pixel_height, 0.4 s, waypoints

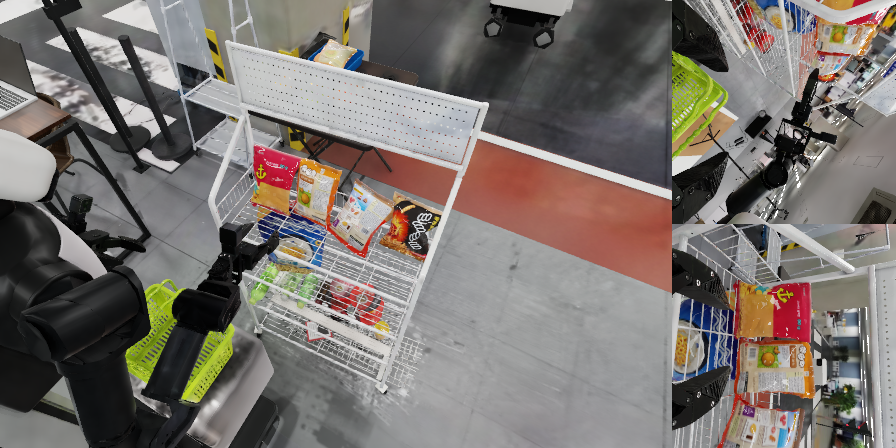R -215 885 678, 30 31 90, 95 0 -31, 74. L -554 876 562, 95 17 -25, -10 -61 -79, 97. Camera 1043, 0 79 62, 100 0 0

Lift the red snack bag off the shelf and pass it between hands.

R265204192486494503484 L135245193522499497500
